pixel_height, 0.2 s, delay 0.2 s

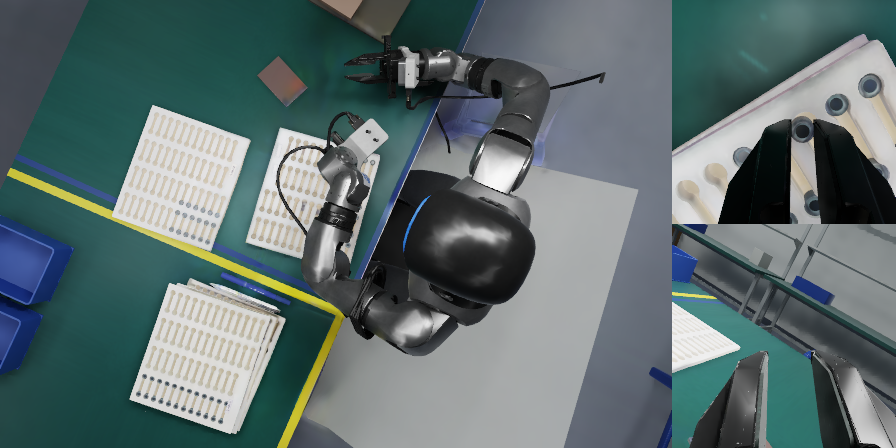R 28 940 297, -97 -19 -15, -4 -46 89, 17. L 42 1063 161, 25 94 23, 68 0 -74, 8. Camera 1099, 0 100 3, 100 0 0

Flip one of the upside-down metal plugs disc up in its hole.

R351070159500500500501 L357158033499500500494
